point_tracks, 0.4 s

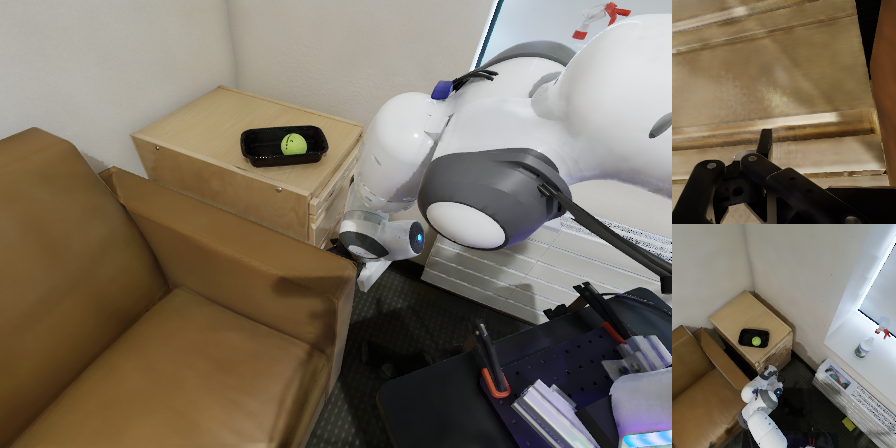R -41 79 942, -61 16 77, -61 52 -59, 88. Camera 504, 6 -70 -71
0: (348.7, 247.1, 0.849)
1: (333.6, 241.0, 0.974)
2: (309.7, 262.3, 0.910)

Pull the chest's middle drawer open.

0: (344.9, 245.8, 0.858)
1: (330.6, 240.1, 0.983)
2: (307.0, 261.6, 0.919)
